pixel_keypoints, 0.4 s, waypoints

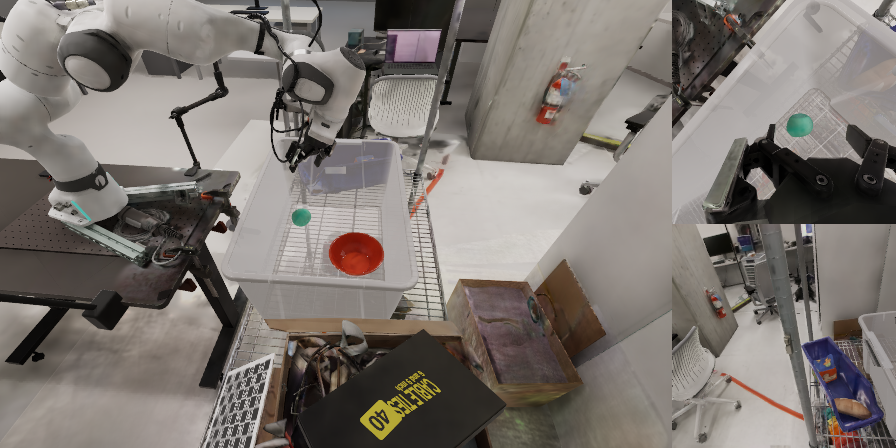R -96 -169 885, -39 55 74, 74 -30 61, 88. Camera 720, 0 -70 -71

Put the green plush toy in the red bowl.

R487405542459454529485439540
